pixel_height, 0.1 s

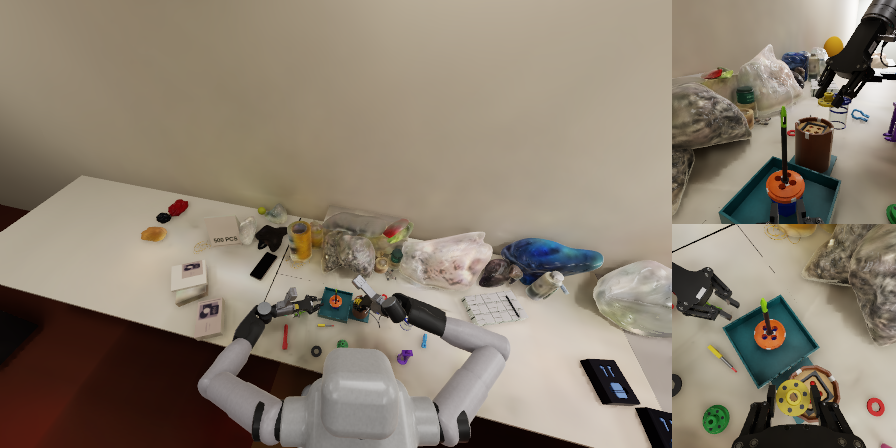R 124 1087 477, -39 81 44, 74 -2 68, 37. L -52 1167 510, 92 25 30, 31 0 -95, 20. Camera 1269, 2 76 65, 100 -2 0

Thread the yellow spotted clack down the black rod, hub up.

R353296203501503500495 L320302101500500500501
